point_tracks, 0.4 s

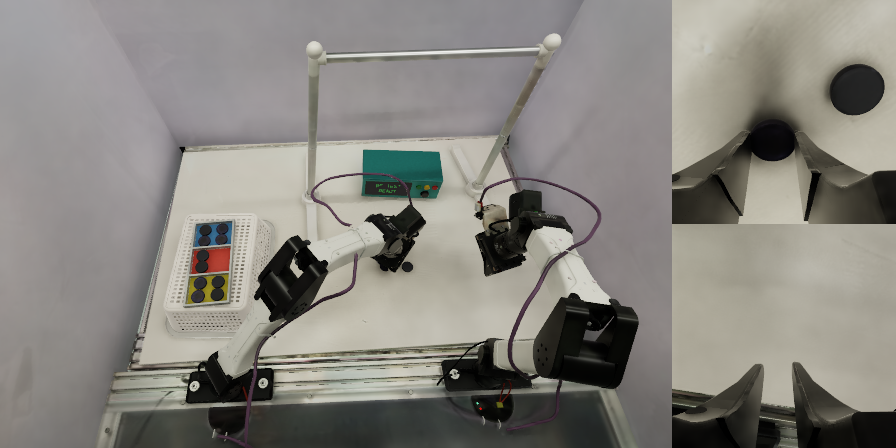R 393 114 892, -7 30 95, 95 -27 15, 22. L 144 110 993, 23 24 94, 80 51 -32, 28. Camera 926, -1 -52 -86
0: (517.2, 259.2, 0.778)
1: (483.5, 271.4, 0.889)
2: (498.1, 266.7, 0.895)
10: (382.4, 256.7, 0.880)
11: (394.1, 267.6, 0.986)
12: (379.6, 258.3, 1.001)

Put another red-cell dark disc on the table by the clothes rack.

0: (517.1, 259.3, 0.778)
1: (483.7, 271.3, 0.889)
2: (497.9, 266.8, 0.895)
10: (382.5, 255.7, 0.877)
11: (395.9, 267.9, 0.981)
12: (378.0, 256.4, 1.000)
